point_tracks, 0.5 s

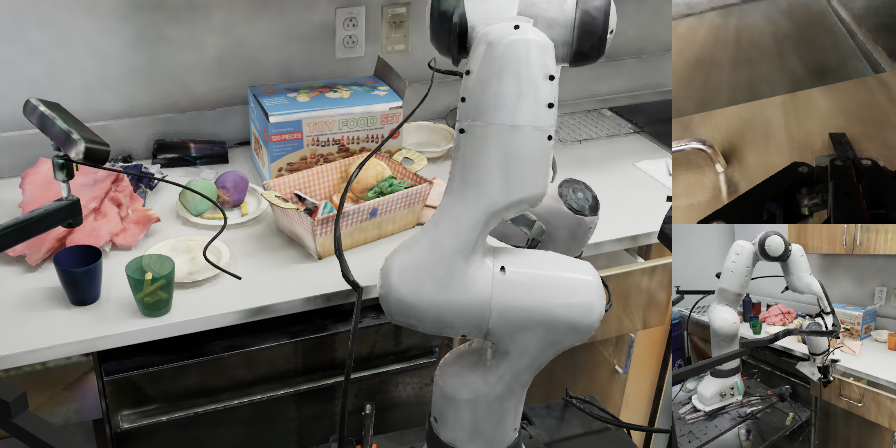R 309 179 1551, -14 64 75, -99 -1 -17, 0. Camera 1016, 0 -87 -49
0: (530.5, 284.9, 1.461)
1: (515.4, 325.0, 1.553)
2: (504.6, 325.0, 1.549)

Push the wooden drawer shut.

0: (521.7, 286.3, 1.509)
1: (504.5, 317.6, 1.610)
2: (494.1, 317.6, 1.606)
